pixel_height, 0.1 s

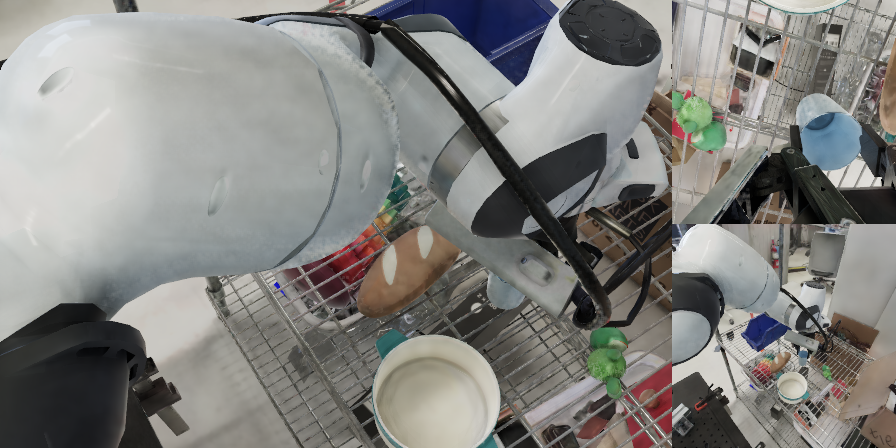R 184 739 374, 1 100 0, -77 1 64, 48. Camera 825, 0 87 50, 100 0 0

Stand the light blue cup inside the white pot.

R508266154500500501460
